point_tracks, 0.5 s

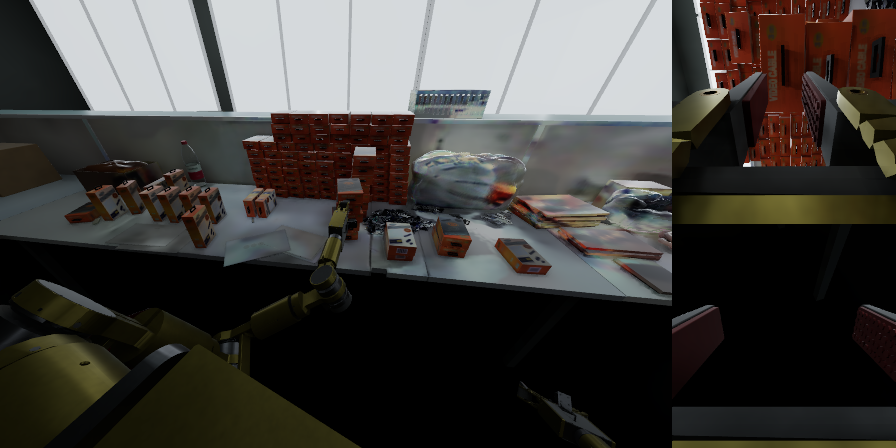R 634 528 665, 33 20 92, 90 24 -38, 83. L 36 -62 781, 19 -54 82, 0 84 55, 25. Base. Head 25 33. Camera 587, -1 -84 -55
0: (563.5, 417.4, 0.554)
1: (518.4, 384.2, 0.684)
2: (559.7, 401.9, 0.645)
10: (340.2, 224.8, 0.683)
11: (345.8, 212.5, 0.794)
12: (346.0, 201.8, 0.769)
base: (0.000, 0.000, 0.000)
head: (0.436, 0.575)

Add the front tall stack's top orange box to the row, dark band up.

0: (563.5, 417.4, 0.554)
1: (518.4, 384.1, 0.684)
2: (559.7, 401.9, 0.645)
10: (349.3, 220.8, 0.702)
11: (349.8, 208.1, 0.812)
12: (350.2, 199.7, 0.792)
head: (0.435, 0.574)
